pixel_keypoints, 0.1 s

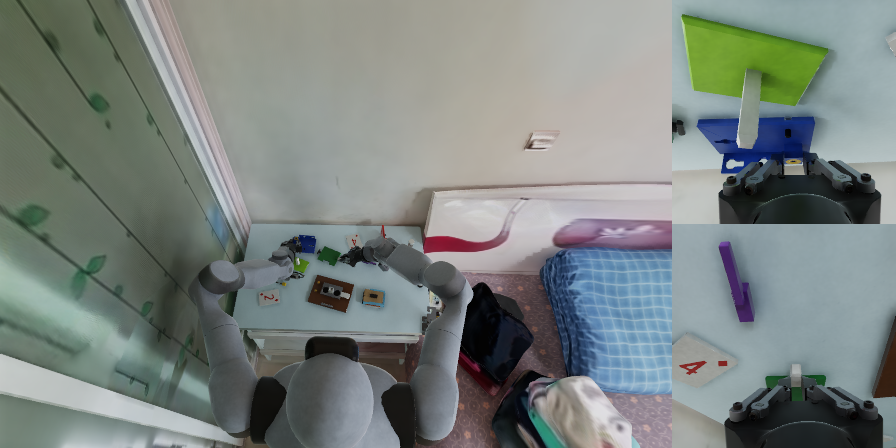R 19 154 1565, -59 20 79, -43 75 -51, 12. L -180 71 1621, 10 -30 95, -99 -8 7, 20. Camera 1396, -2 -56 -83

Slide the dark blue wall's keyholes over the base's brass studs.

R521547499505549498503555502 L455538500458523500463524500
